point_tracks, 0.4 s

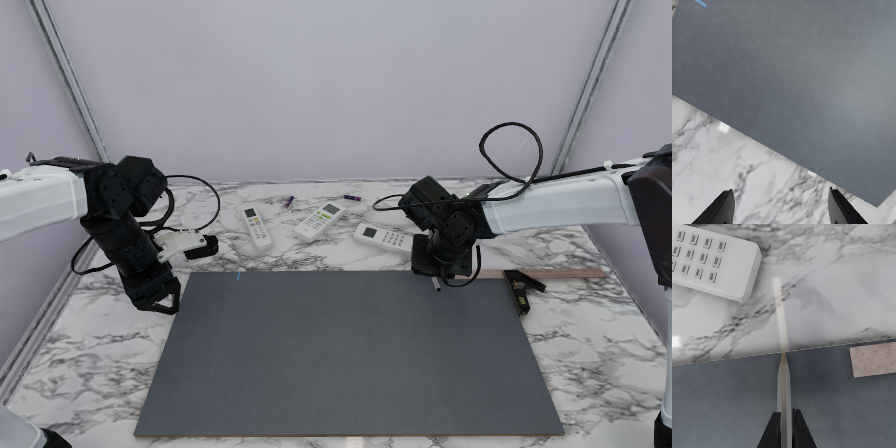R 184 85 815, 2 37 93, 99 11 -6, 7. L -275 116 689, 15 69 71, 54 55 -64, 55. Camera 656, -1 -76 -65
0: (446.6, 248.2, 0.704)
1: (425.3, 267.4, 0.816)
2: (439.6, 269.1, 0.814)
10: (129.5, 248.0, 0.604)
11: (173.1, 311.5, 0.666)
12: (159.9, 281.2, 0.713)

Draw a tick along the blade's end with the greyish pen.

0: (474.9, 225.4, 0.705)
1: (451.6, 257.4, 0.808)
2: (462.2, 259.6, 0.806)
10: (129.6, 248.0, 0.604)
11: (173.4, 311.7, 0.665)
12: (159.8, 281.0, 0.714)
